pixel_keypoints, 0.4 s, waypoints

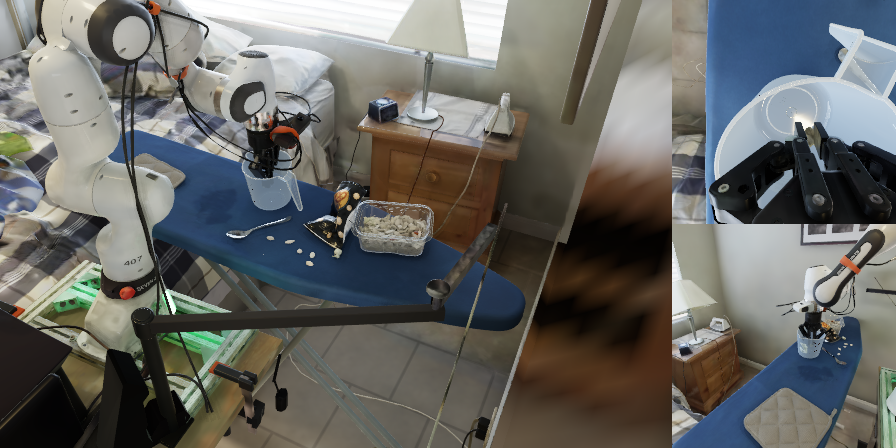R -178 -111 1543, 2 80 60, -36 57 -74, 15. Camera 914, 0 -79 -61

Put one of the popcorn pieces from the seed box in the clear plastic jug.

R429378503434435500431441507
